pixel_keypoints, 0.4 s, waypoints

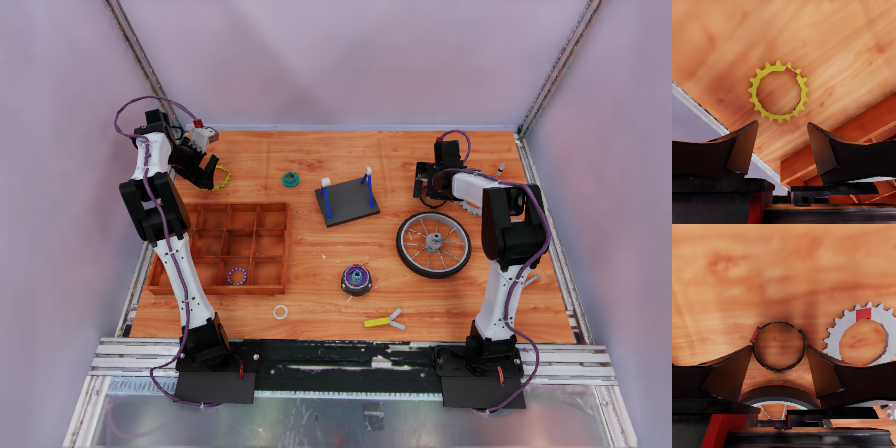R 292 -91 1118, 8 -11 99, 99 8 -7, 87. L -402 -138 1128, 32 12 94, 79 51 -34, 81. Camera 936, -2 -51 -86

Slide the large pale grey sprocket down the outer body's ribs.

R629444453597449459637453459 L338416500379445499355419501
